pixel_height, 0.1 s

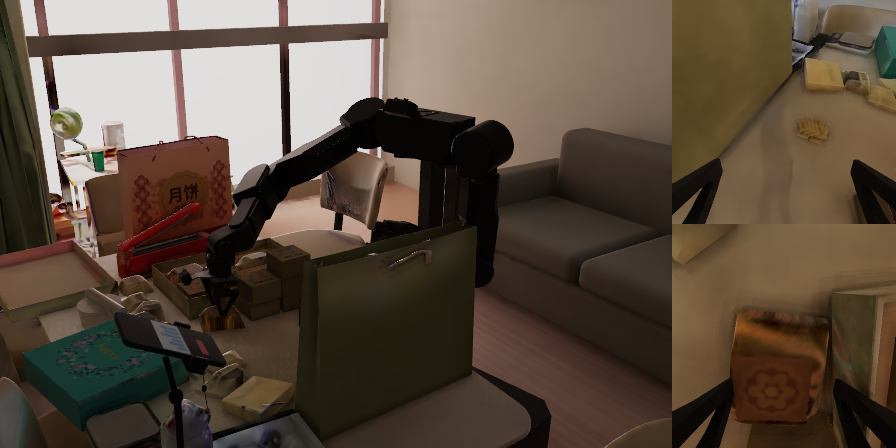R -306 800 1571, -9 99 -5, -45 0 89, 77. L 88 680 1468, -40 42 -81, -90 0 44, 99. Base. Camera 848, 0 34 94, 100 0 0

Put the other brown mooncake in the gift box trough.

R219309041500500500501 L373281167 B500500500
